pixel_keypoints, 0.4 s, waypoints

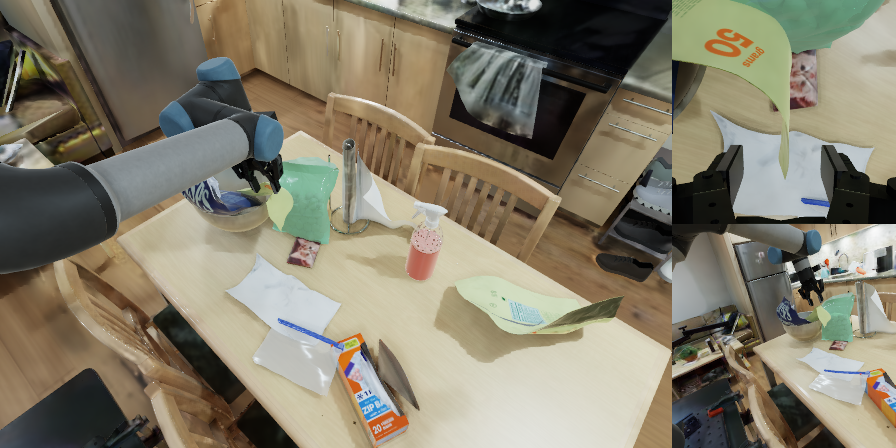R -171 -91 971, 22 72 66, 92 7 -38, 47. Camera 917, 0 -66 -75

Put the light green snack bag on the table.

R421415539428472535448475537
